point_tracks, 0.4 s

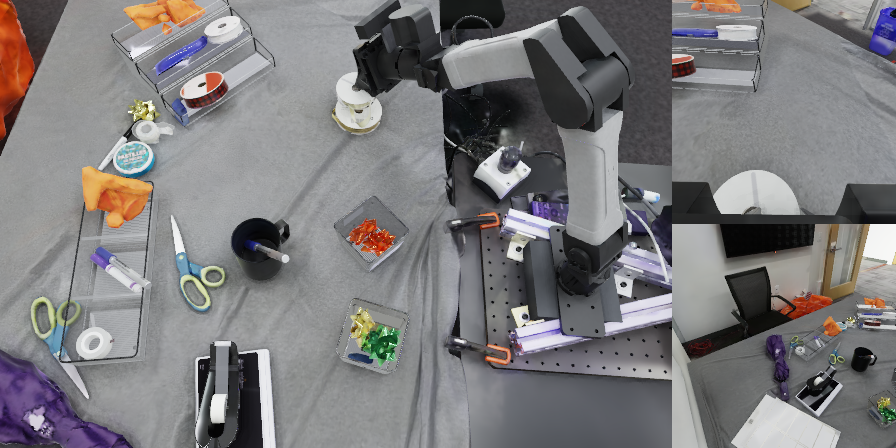R 61 -293 1046, -60 -27 75, 69 -65 32, 33. Camera 886, 1 -45 -89
0: (407.3, 84.3, 0.955)
1: (357.2, 88.0, 1.037)
2: (374.5, 73.7, 1.054)

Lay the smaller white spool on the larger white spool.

0: (408.2, 93.4, 0.973)
1: (359.7, 96.7, 1.057)
2: (375.5, 83.6, 1.073)
